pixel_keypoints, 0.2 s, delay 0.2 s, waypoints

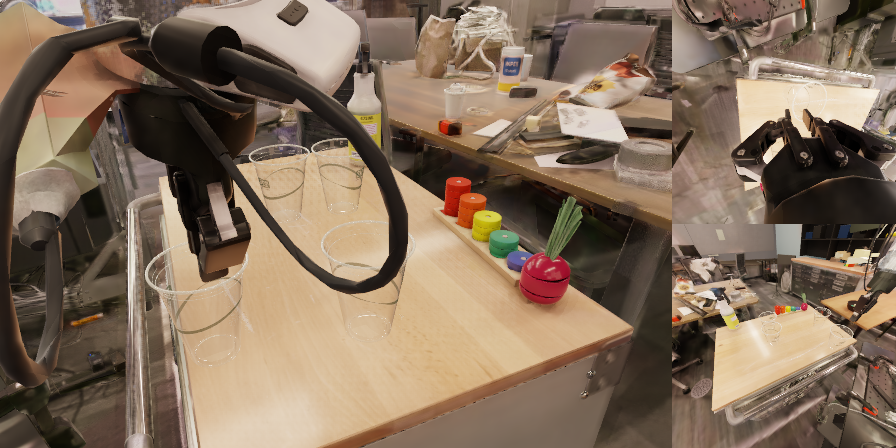R -101 23 356, -13 69 71, -46 -67 58, 27. Camera 334, -3 -88 -47

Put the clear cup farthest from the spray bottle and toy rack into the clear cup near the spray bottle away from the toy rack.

R358382543381598529363529534
